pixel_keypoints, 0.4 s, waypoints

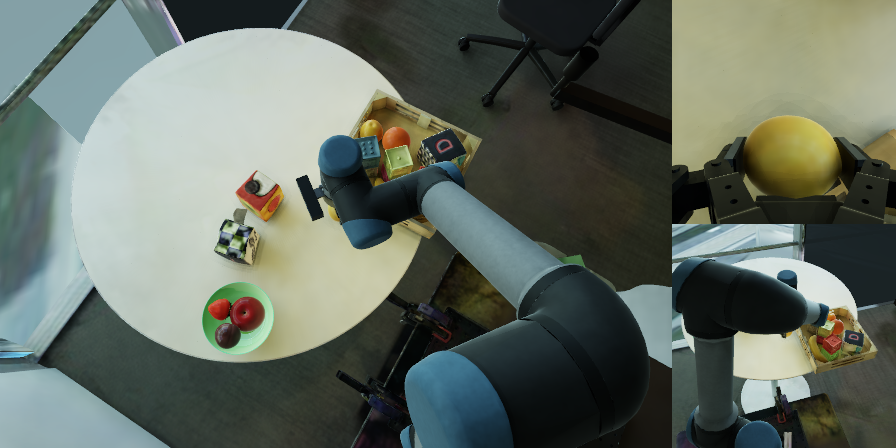R 7 -36 981, 0 28 96, -38 -89 26, 58. Camera 983, 1 -28 -96

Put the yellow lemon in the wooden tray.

R504417385507463404501440394
